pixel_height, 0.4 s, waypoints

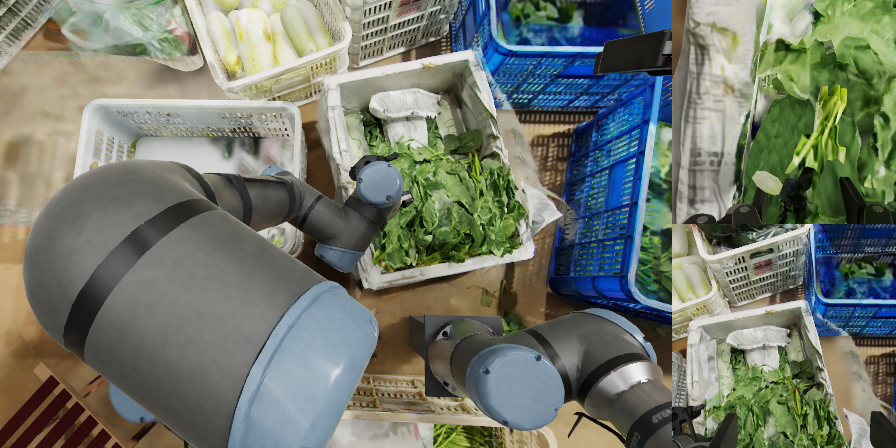R 315 337 225, -1 88 47, 100 1 0, 87. L 107 847 164, 14 99 3, 93 -15 34, 52. Camera 1129, -1 99 16, 100 1 0

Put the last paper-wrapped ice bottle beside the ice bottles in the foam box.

R640063792500500500501 L384212283501500500504
